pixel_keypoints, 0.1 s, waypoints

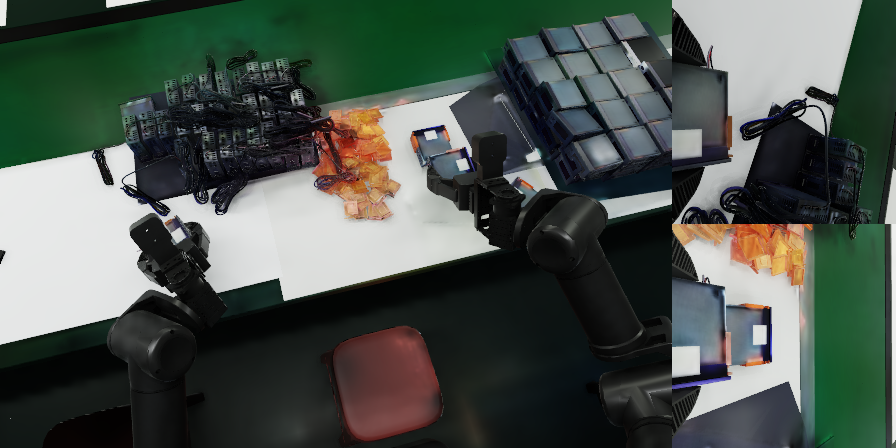R 236 -119 928, -19 -47 86, 97 -22 9, 81. L -327 30 877, -48 -35 81, 80 -56 23, 81. Camera 885, 0 -38 -92

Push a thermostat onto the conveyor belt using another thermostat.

R639450499594420501632408498 L361545497373485492334513503
